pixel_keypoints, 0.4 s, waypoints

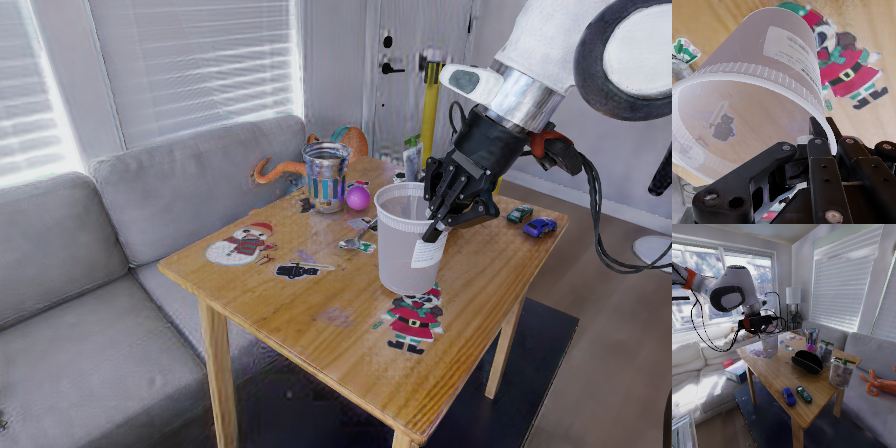R 126 11 579, -41 79 46, 36 60 -71, 5. Camera 433, 1 -86 -52

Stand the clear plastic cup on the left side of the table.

R637400508582508499590522505
